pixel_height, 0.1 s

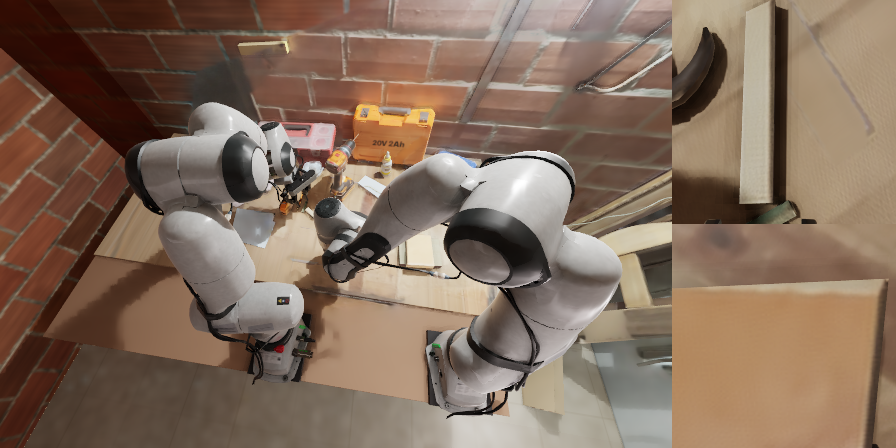R -62 894 369, 0 100 -1, 33 -1 -94, 87. L -203 862 626, 12 98 -12, -72 0 -70, 41. Camera 929, -6 86 51, 100 7 0

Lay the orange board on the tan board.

R354256055501511500459 L302201067500500500499
